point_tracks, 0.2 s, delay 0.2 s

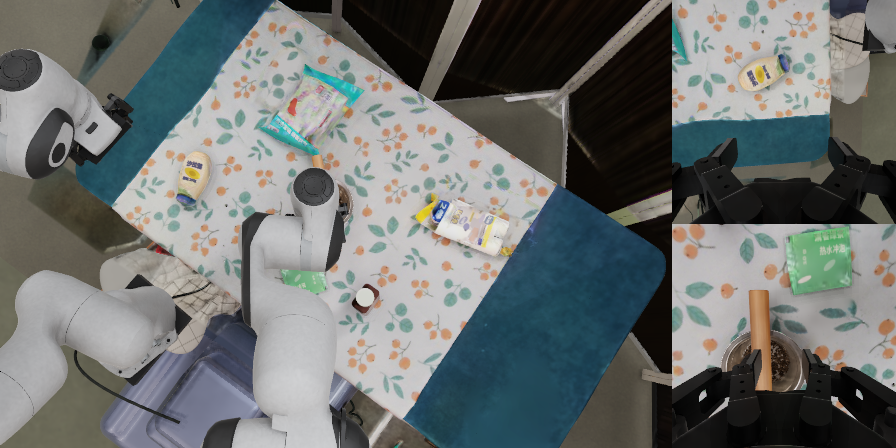R -41 -7 1240, -1 17 99, -98 19 -5, 40. L -444 -166 1085, 0 15 99, -64 76 -12, 85. Camera 1367, 0 -15 -99
0: (316.6, 210.8, 1.122)
1: (330.7, 218.6, 1.242)
2: (304.8, 223.6, 1.239)
10: (84.3, 120.0, 0.966)
11: (93.5, 160.2, 1.079)
12: (129.7, 120.8, 1.091)

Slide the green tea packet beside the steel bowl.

0: (306.3, 249.9, 1.131)
1: (321.8, 252.3, 1.251)
2: (296.1, 257.6, 1.249)
10: (84.3, 120.1, 0.966)
11: (93.5, 160.3, 1.079)
12: (129.8, 120.8, 1.091)
